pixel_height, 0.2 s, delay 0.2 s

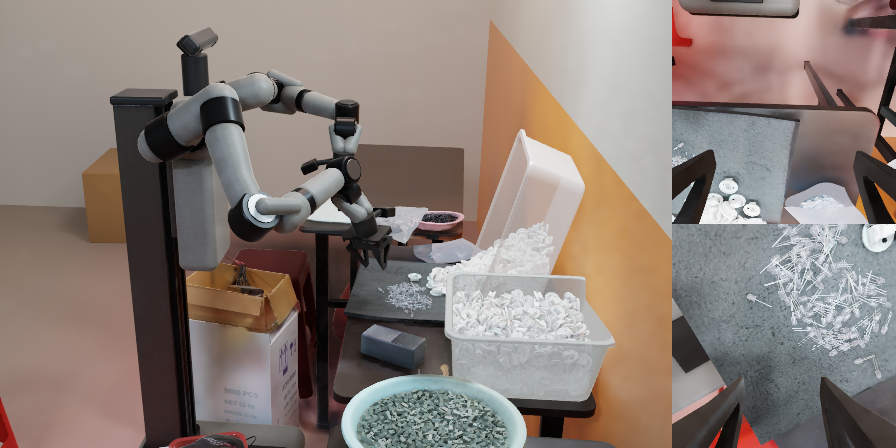R 92 724 1711, 24 96 16, 82 -12 -56, 47. L 17 648 1949, -3 100 1, 8 -1 100, 89. Camera 830, 0 34 94, 100 0 0

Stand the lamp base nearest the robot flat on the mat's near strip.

R386264088509515496499
